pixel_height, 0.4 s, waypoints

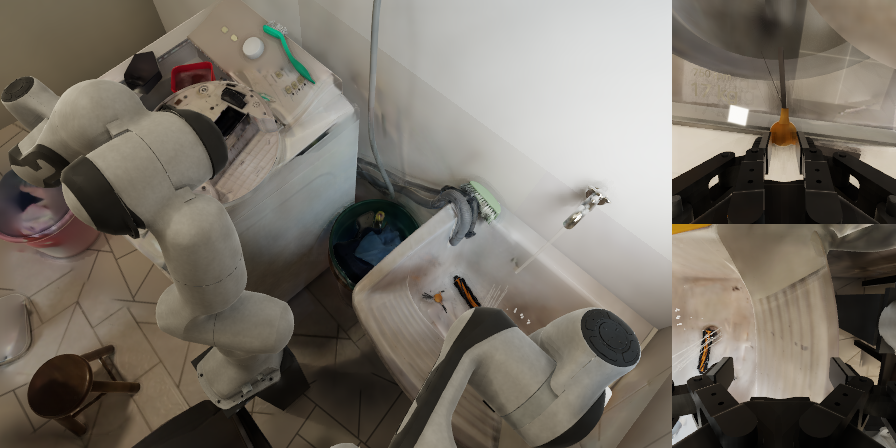R 309 806 98, -1 100 -2, -75 -2 -66, 85. L -591 902 612, 5 100 6, 76 1 -65, 22. Camera 1300, 0 89 46, 100 0 0

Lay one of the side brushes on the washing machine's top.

L114178396500500498478
